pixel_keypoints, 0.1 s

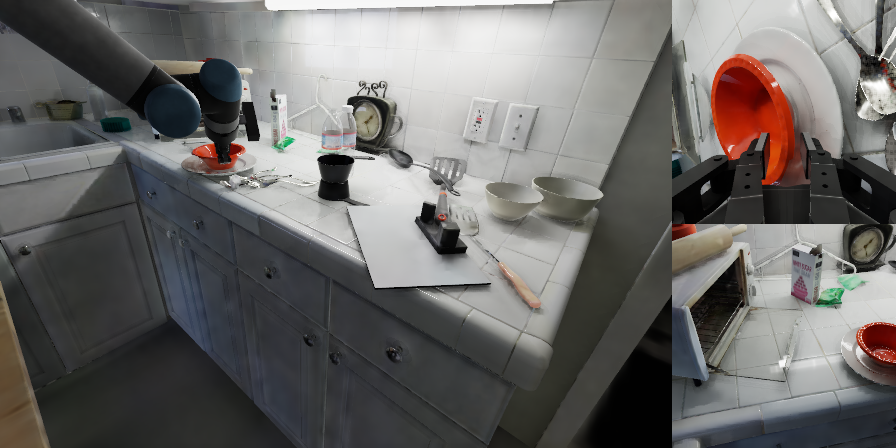R -305 -187 883, -32 30 90, 25 94 -23, 26. Camera 341, 4 -88 -48

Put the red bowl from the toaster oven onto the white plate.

R386337448383357461389401449
